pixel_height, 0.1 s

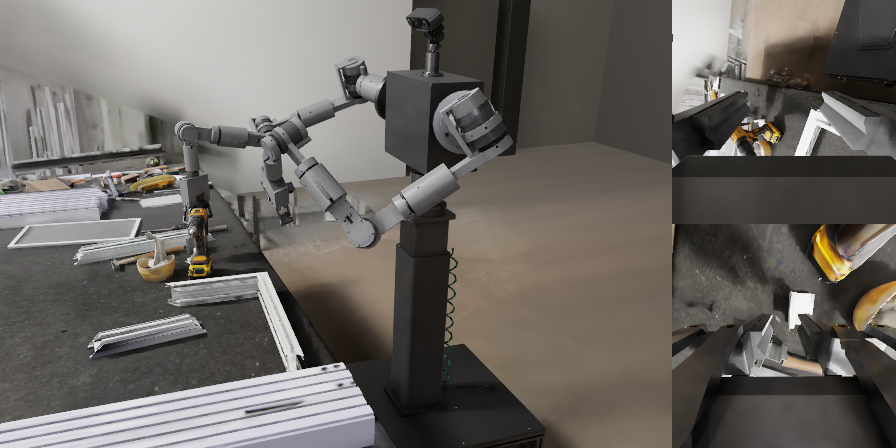R -471 766 2008, 3 100 -1, -63 1 -78, 30. L -169 582 1705, -4 70 71, 45 65 -61, 74. Base. Camera 864, 0 34 94, 100 0 0

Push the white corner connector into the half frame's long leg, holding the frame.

R199236087500502500503 L278211282500500500500 B500500500
